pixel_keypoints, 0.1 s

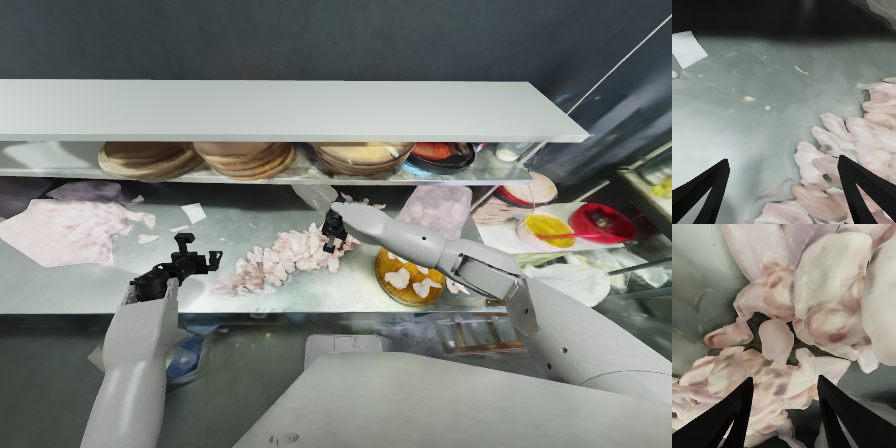R -2 50 813, -3 41 91, -95 -29 10, 52. L -464 109 679, -1 -24 97, 100 0 1, 89. Base. Head 0 58. Camera 822, 1 -52 -85

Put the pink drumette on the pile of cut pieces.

R503502506508522508495514504 L347568500388545500358545500 E500500
